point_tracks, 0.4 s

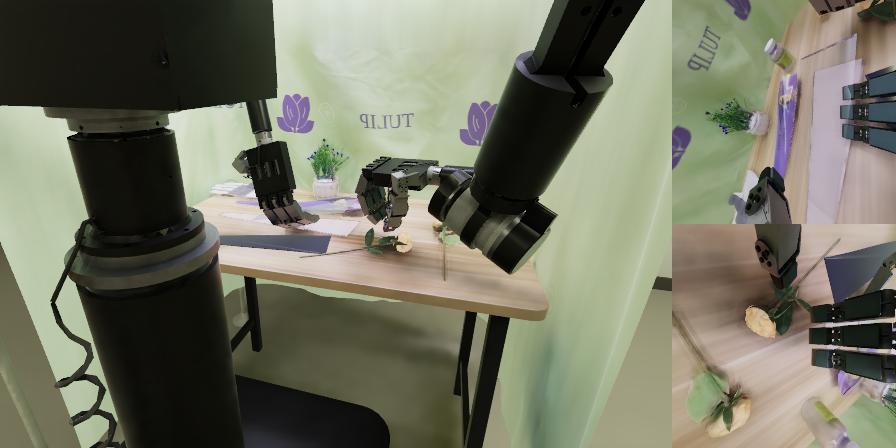R 116 -4 894, 7 91 40, 24 37 -90, 49, tips -111 -60 134, -112 -117 135, -88 -136 135, -66 -155 128. L -150 -99 1036, 28 -10 95, 74 66 -15, 114, tips -111 41 144, -161 174 130, -134 194 129, -109 215 122. Camera 408, 0 -92 -38
0: (382.1, 175.1, 0.847)
1: (378.5, 217.5, 0.925)
2: (388.4, 227.8, 0.863)
3: (-0.111, -0.060, 0.134)
4: (-0.112, -0.117, 0.135)
5: (-0.088, -0.136, 0.135)
6: (-0.066, -0.155, 0.128)
10: (263.3, 189.6, 0.922)
11: (300.2, 204.7, 1.026)
12: (266.5, 174.2, 1.046)
13: (-0.111, 0.041, 0.144)
14: (-0.161, 0.174, 0.130)
15: (-0.134, 0.194, 0.129)
16: (-0.109, 0.215, 0.122)

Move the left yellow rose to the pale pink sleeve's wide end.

0: (381.3, 178.8, 0.851)
1: (377.8, 220.7, 0.929)
2: (387.7, 231.2, 0.868)
4: (-0.113, -0.117, 0.135)
6: (-0.066, -0.156, 0.128)
13: (-0.112, 0.041, 0.144)
